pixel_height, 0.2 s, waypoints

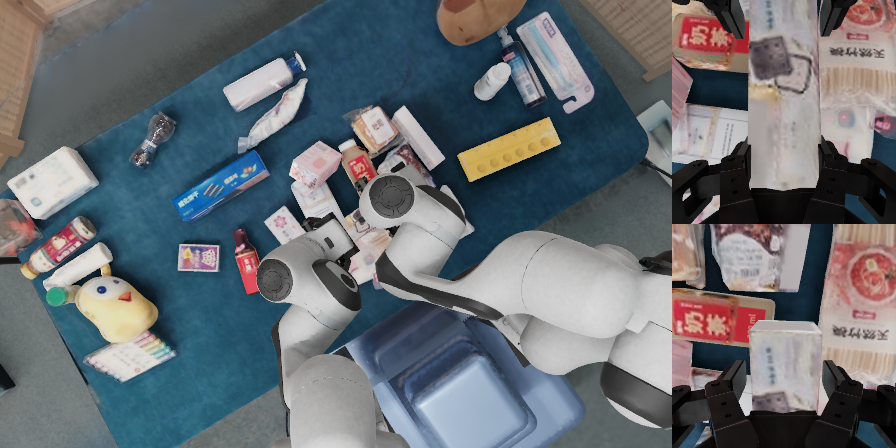R 89 1234 86, 0 100 0, 59 0 -81, 62. L 3 1248 25, 31 93 22, 58 0 -82, 46. Camera 1367, 0 100 5, 100 0 0

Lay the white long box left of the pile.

R378210136499500500523 L333241120500502500460
